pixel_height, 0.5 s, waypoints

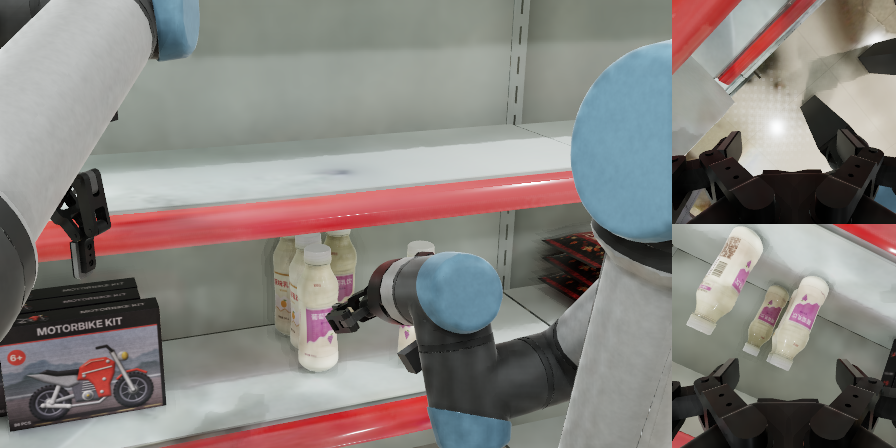R 41 419 981, -28 38 88, -81 41 -43, 85. L -283 294 758, 1 100 -1, 93 -1 -36, 85. Camera 610, 0 32 95, 100 0 0

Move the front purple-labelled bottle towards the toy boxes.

R337272186526512562500 L044264315
